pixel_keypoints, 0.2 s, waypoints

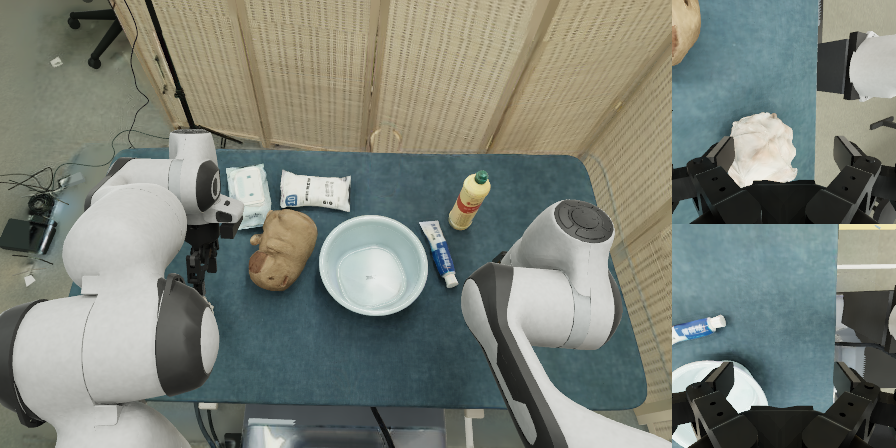R 291 152 848, -2 48 88, -6 87 -48, 85. L -281 123 1006, -3 90 44, -3 44 -90, 85. Camera 1122, 1 -47 -88

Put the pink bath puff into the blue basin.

L364508542361599527375568529
